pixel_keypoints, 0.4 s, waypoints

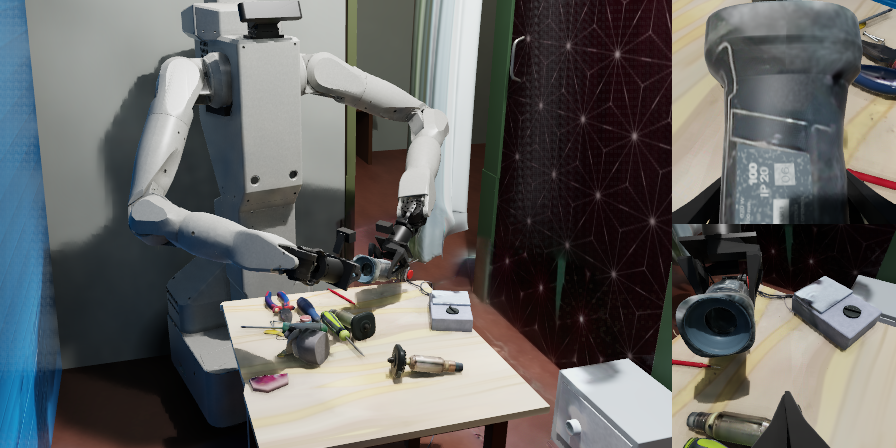R 52 127 1712, 63 18 75, 71 25 -66, 0. L 118 130 1909, -50 76 -42, -80 -21 56, 64. Camera 881, 0 -94 -34

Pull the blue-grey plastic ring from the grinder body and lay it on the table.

R492562537515565540521569541 L563520500536568494550574506
